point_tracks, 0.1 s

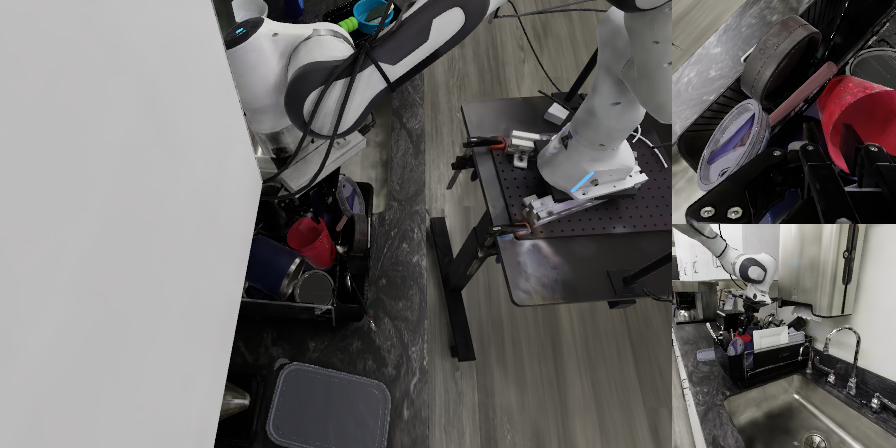R -28 -21 810, 27 65 71, -77 59 -25, 22. Camera 926, 0 -46 -89
0: (298.4, 163.6, 0.725)
1: (329.3, 206.1, 0.815)
2: (311.4, 219.6, 0.805)

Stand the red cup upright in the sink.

0: (300.4, 172.7, 0.738)
1: (329.5, 214.0, 0.829)
2: (311.8, 227.5, 0.817)
